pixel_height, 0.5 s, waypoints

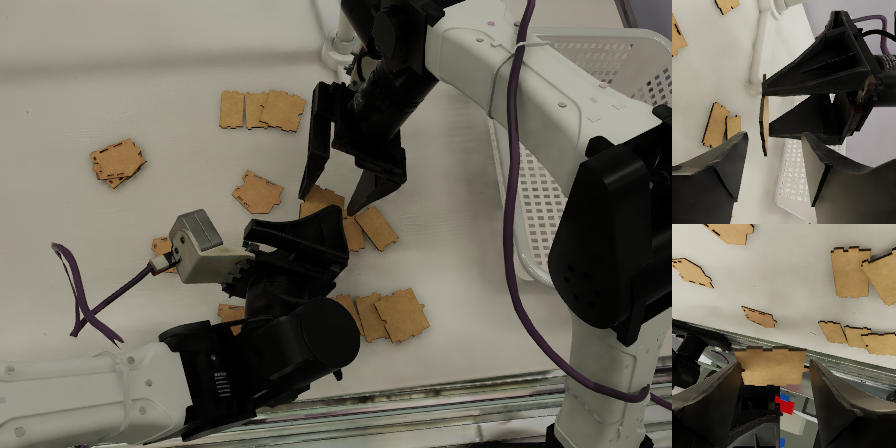R 46 611 279, -39 89 -22, 92 36 -15, 57. L 32 596 234, 7 27 96, 38 -90 23, 44. Camera 719, 8 93 37, 100 -9 0

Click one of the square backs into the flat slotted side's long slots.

R330194108500500500485 L317223114499502500474
